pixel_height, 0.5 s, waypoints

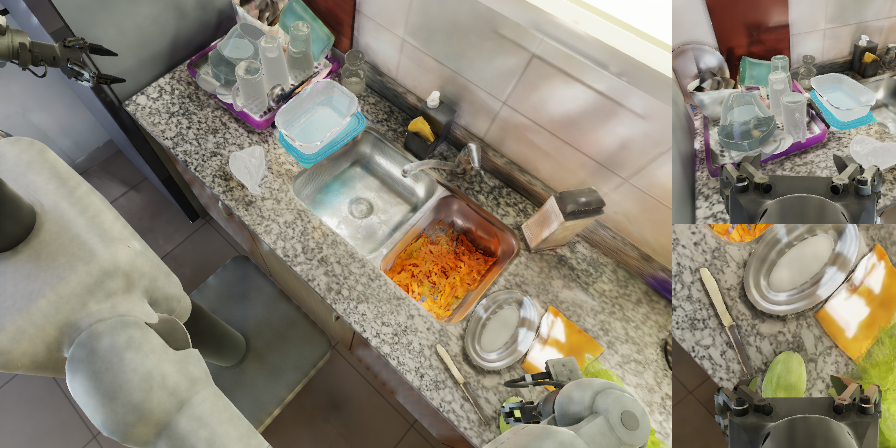R 383 846 -12, 15 99 2, 98 -15 14, 89. L -521 686 729, 74 57 35, 41 3 -91, 89. Camera 1123, 0 91 42, 100 0 0

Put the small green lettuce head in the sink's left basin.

R522424232499517501500
